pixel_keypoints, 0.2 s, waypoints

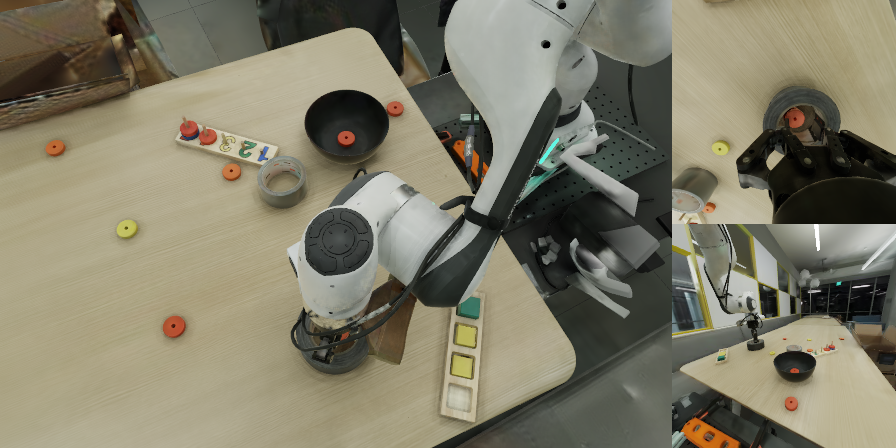R -3 176 758, 0 46 89, -30 84 -44, 42. Camera 795, 0 -46 -89

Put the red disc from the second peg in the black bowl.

R498600448507604461492672451
